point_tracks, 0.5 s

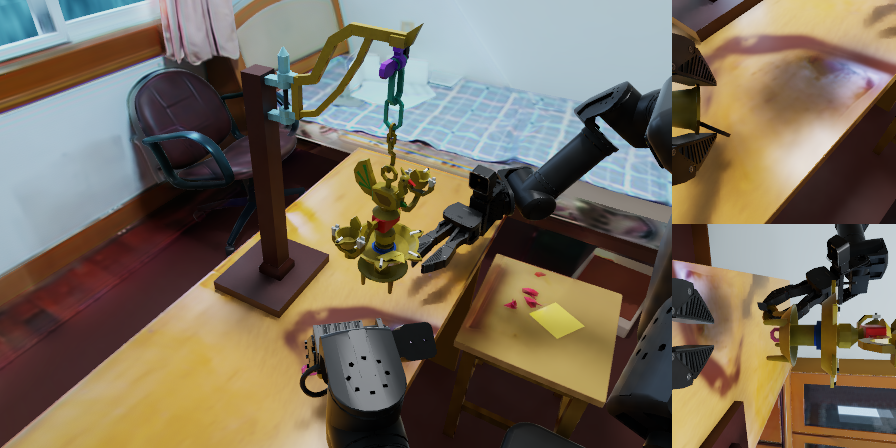R 174 79 1006, -70 55 -45, -70 -43 56, 21. L -2 241 815, -15 34 93, 12 94 -33, 46. Camera 760, 0 -79 -61
0: (455.4, 229.9, 1.060)
1: (429.0, 267.4, 0.994)
2: (412.9, 257.9, 1.018)
10: (347.3, 363.0, 0.704)
11: (337.5, 389.3, 0.805)
12: (332.7, 348.6, 0.826)

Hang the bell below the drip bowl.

0: (455.4, 229.9, 1.060)
1: (429.0, 267.4, 0.994)
2: (412.9, 257.9, 1.017)
10: (377.9, 343.8, 0.743)
11: (350.1, 356.8, 0.847)
12: (352.3, 345.3, 0.854)
